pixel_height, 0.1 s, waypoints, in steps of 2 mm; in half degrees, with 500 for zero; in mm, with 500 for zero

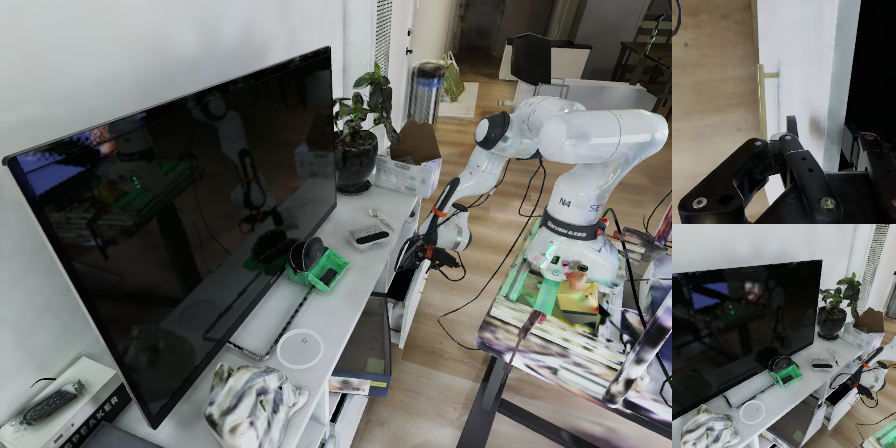R 367 1038 1210, -25 96 13, -88 -28 38, 38. Camera 1301, 0 56 83, 100 0 0

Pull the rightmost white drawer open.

R437272132495499493499
